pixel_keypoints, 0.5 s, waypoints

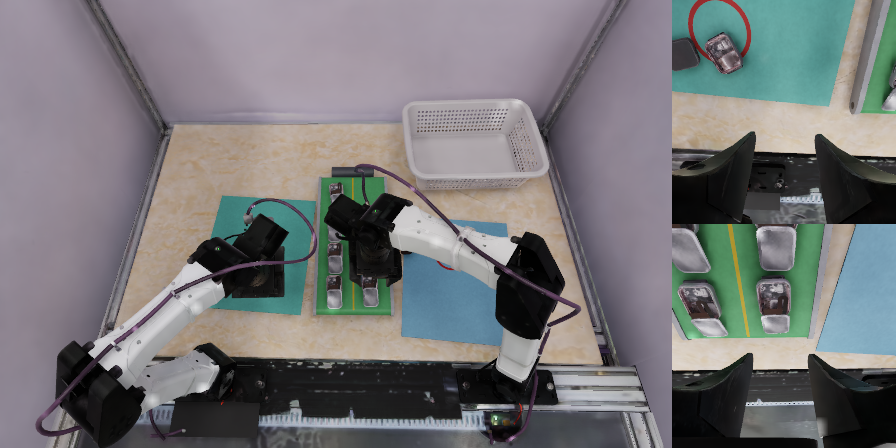R 83 120 906, 6 35 93, 100 -2 -6, 54. L -153 140 891, 3 15 99, 100 -2 -3, 55. Camera 954, -3 -51 -86

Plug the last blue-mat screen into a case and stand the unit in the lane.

R540557485518577487555576489 L416599500445597500413598500
